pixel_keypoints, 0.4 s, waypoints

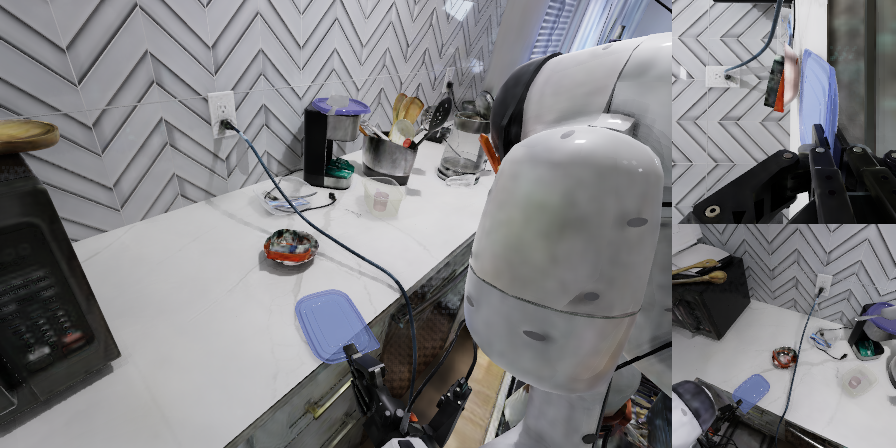R 26 227 572, -40 -52 76, -6 84 54, 8. Camera 504, 7 -84 -55

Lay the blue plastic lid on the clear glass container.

R554746461518645472517657467
